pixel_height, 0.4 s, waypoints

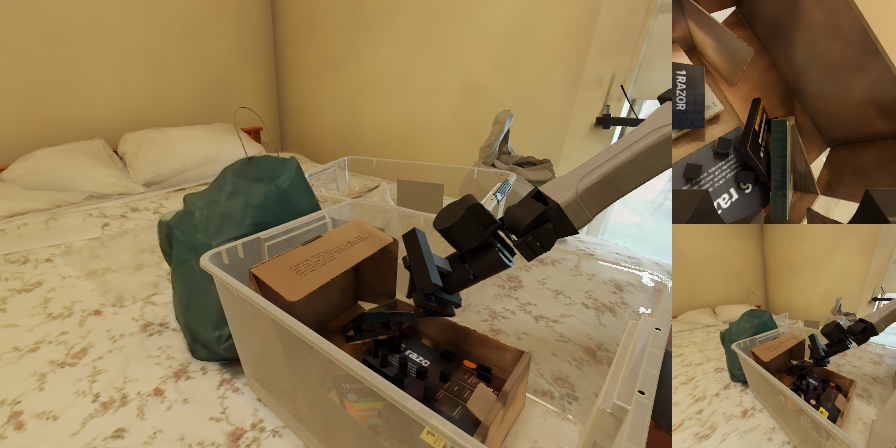R 143 404 527, -67 69 29, -13 -48 87, 37. Camera 449, 0 42 91, 100 0 0

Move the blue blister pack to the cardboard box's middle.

R415312029500498497501
